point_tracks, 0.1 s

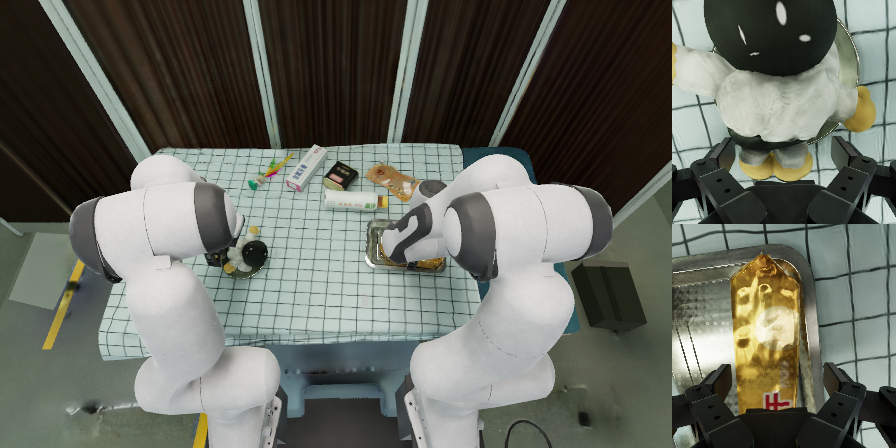R 226 92 1210, 0 53 85, -22 83 -52, 80. L -338 82 1229, 0 53 85, -20 83 -52, 85. Camera 1123, -1 -52 -85
0: (418.5, 234.4, 1.108)
1: (413.7, 240.6, 1.236)
2: (409.5, 269.6, 1.184)
10: (214.7, 230.7, 1.127)
11: (218.7, 266.4, 1.202)
12: (230.4, 236.4, 1.256)

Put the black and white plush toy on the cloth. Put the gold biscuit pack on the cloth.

0: (418.4, 233.0, 1.117)
1: (413.7, 239.3, 1.245)
2: (409.4, 268.0, 1.193)
10: (214.8, 229.6, 1.138)
11: (218.8, 264.8, 1.213)
12: (230.7, 235.2, 1.267)
